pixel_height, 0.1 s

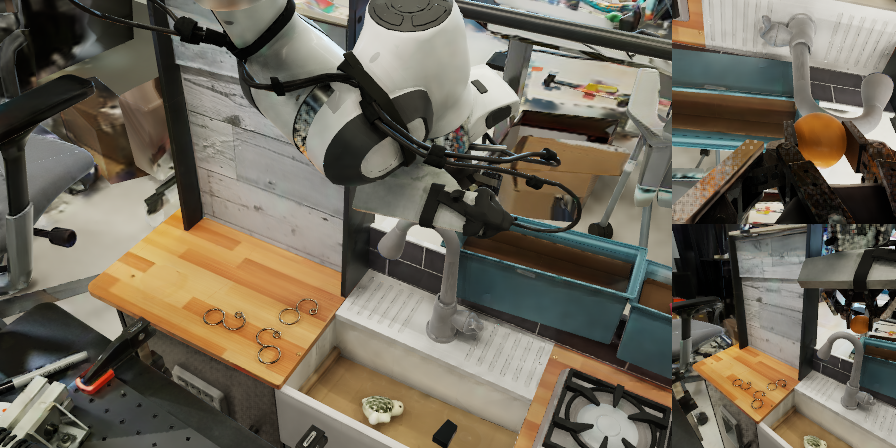R 142 509 623, 24 91 33, -92 10 39, 39. Camera 882, 0 65 76, 100 0 0

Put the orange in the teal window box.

R476207380502504501461
